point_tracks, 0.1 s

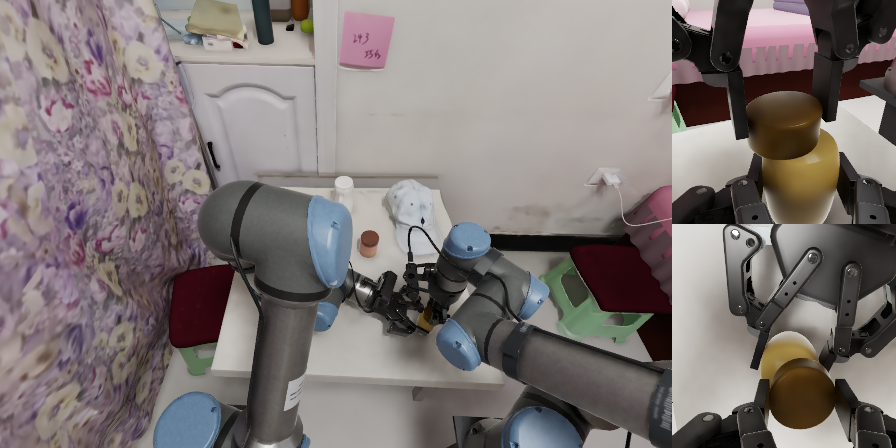R 247 225 867, 0 64 77, 6 -77 64, 46. L 239 261 897, 90 44 -3, -37 71 -60, 49. Camera 896, 0 -64 -77
0: (444.5, 289.1, 0.775)
1: (434.6, 324.9, 0.846)
2: (431.5, 300.6, 0.888)
10: (385.7, 302.5, 0.901)
11: (423.8, 334.9, 0.877)
12: (429.4, 311.7, 0.918)

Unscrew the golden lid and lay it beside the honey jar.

0: (445.5, 287.3, 0.768)
1: (435.3, 315.9, 0.852)
2: (432.3, 306.1, 0.869)
10: (385.7, 302.5, 0.901)
11: (425.5, 328.0, 0.889)
12: (427.9, 318.2, 0.906)
